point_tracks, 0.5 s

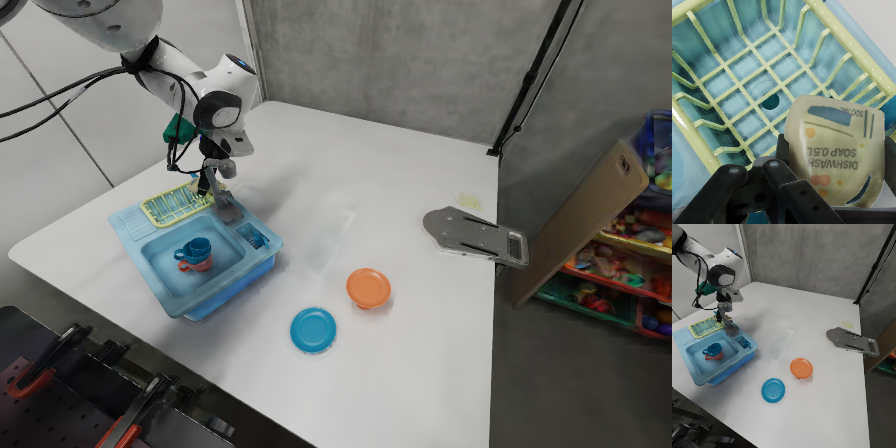R -368 -108 735, -51 64 57, -13 -72 68, 60. Camera 568, 2 -71 -71
0: (215.0, 151.0, 0.666)
1: (201.1, 194.5, 0.708)
2: (207.2, 176.7, 0.763)

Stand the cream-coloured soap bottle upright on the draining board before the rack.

0: (205.6, 139.4, 0.643)
1: (196.8, 181.5, 0.701)
2: (199.8, 172.7, 0.728)
